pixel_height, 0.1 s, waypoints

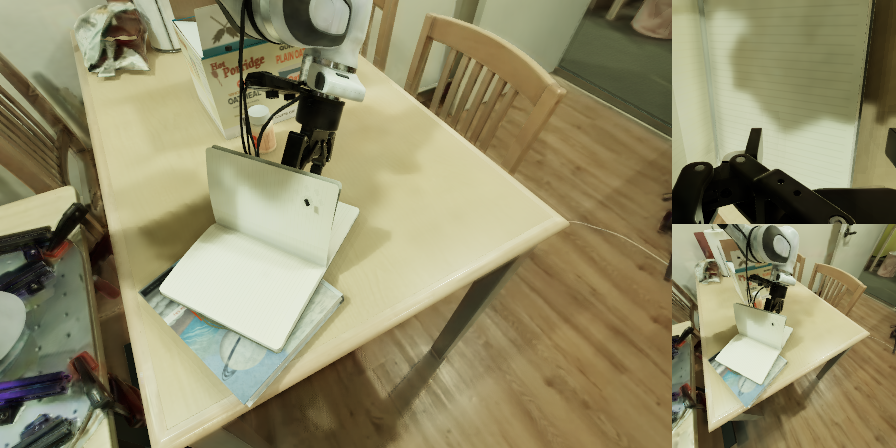R -62 459 445, -25 84 -48, 35 54 77, 89. Camera 508, 0 78 62, 100 0 0

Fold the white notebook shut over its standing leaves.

R298206035492498500501
